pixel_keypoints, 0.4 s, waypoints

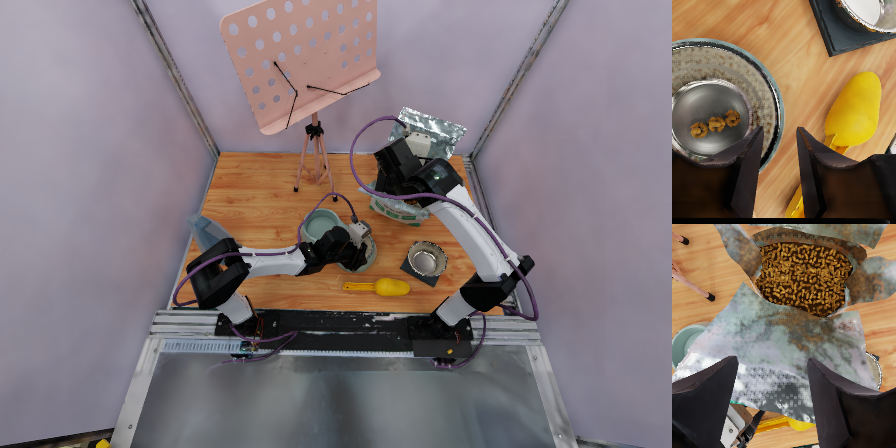R 167 -107 766, 14 -34 93, 97 23 -7, 61. L 86 112 936, 75 -4 66, 57 54 -62, 30. Camera 941, -1 -51 -86

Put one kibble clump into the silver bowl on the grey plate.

R563443575548431567572440567 L501553490535551483523535490
